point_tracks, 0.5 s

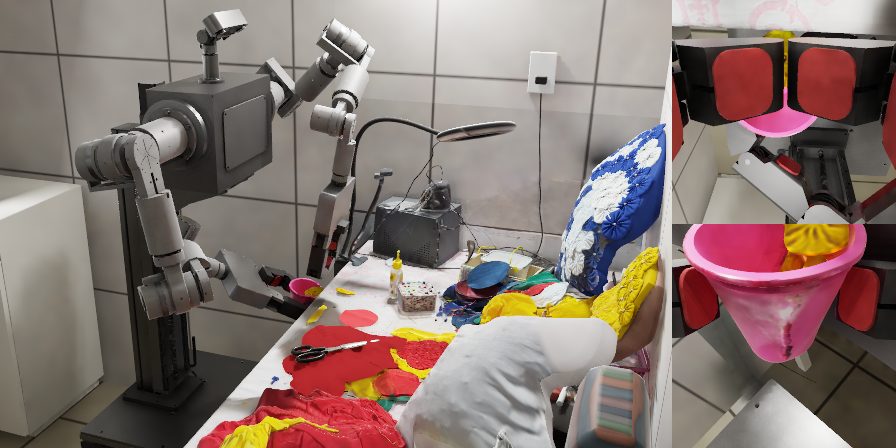R -88 219 2150, 72 32 61, 39 54 -74, 56. L -44 149 2099, -18 89 42, -35 34 -87, 0. Camera 890, 0 -94 -34
0: (272.9, 289.3, 2.077)
1: (300.6, 292.5, 2.179)
2: (310.2, 308.9, 2.122)
10: (327.8, 239.5, 2.049)
11: (319.1, 278.9, 2.090)
12: (321.7, 276.0, 2.107)

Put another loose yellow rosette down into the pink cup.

0: (272.9, 289.3, 2.077)
1: (301.2, 293.7, 2.175)
2: (309.5, 307.7, 2.126)
10: (325.0, 239.2, 2.052)
11: (316.2, 278.4, 2.094)
12: (319.0, 275.5, 2.112)
